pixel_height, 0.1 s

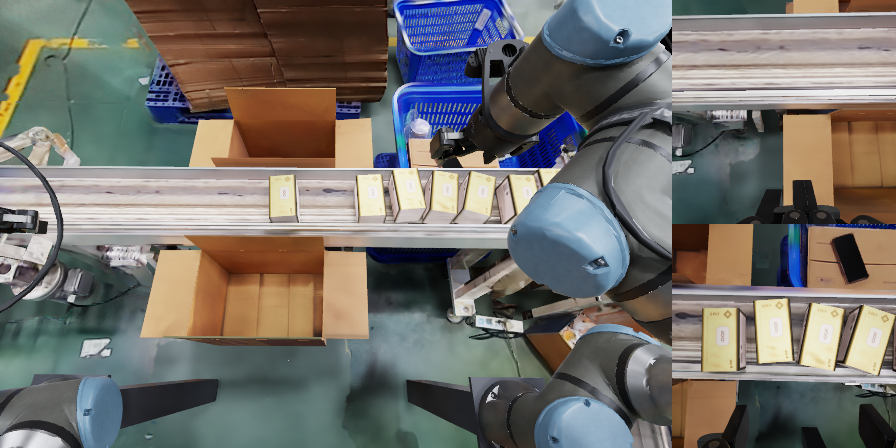R 221 469 328, 1 97 26, 100 -2 3, 75. L -475 481 205, -1 96 27, 100 1 0, 0. Camera 802, 0 92 40, 100 0 0

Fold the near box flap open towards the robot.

R417161304491498500499 L083249282492500500499
